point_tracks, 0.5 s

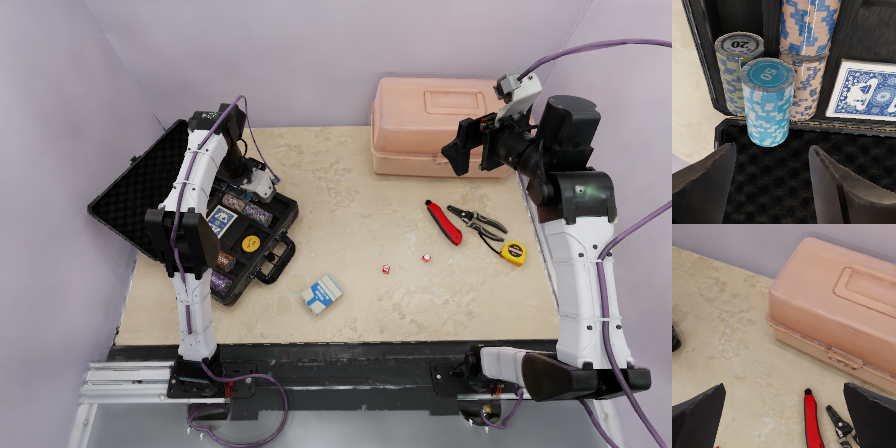R 247 -157 683, -40 -56 72, 90 -38 20, 90. L -271 -110 963, 2 42 91, -47 81 -36, 56. Camera 925, -1 -47 -88
0: (516.5, 169.3, 0.596)
1: (443.2, 150.2, 0.672)
2: (492.1, 130.4, 0.694)
10: (219.2, 155.8, 0.854)
11: (225.1, 193.6, 0.950)
12: (241.3, 171.6, 0.977)

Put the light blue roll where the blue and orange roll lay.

0: (516.5, 169.4, 0.596)
1: (443.1, 150.2, 0.672)
2: (492.0, 130.3, 0.693)
10: (225.7, 158.6, 0.882)
11: (229.8, 196.7, 0.973)
12: (246.6, 176.2, 1.003)
